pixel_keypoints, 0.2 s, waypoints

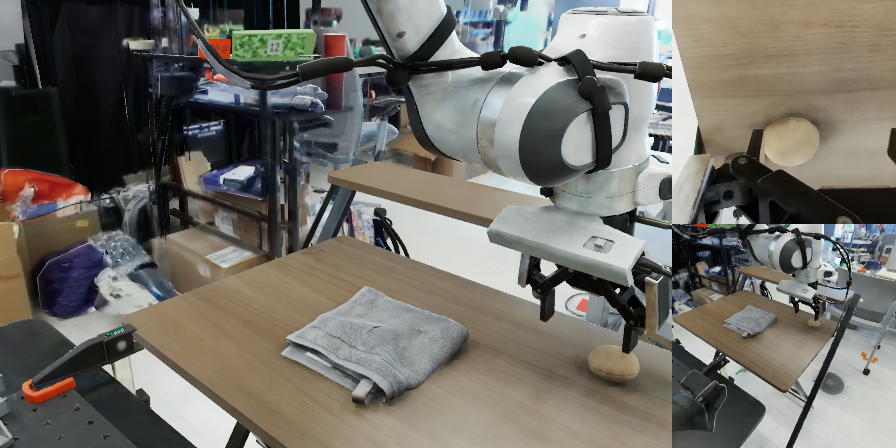R 278 122 649, 14 88 45, -69 -24 69, 89. Camera 400, 0 -94 -35

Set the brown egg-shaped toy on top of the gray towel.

R770518502810682510718631502
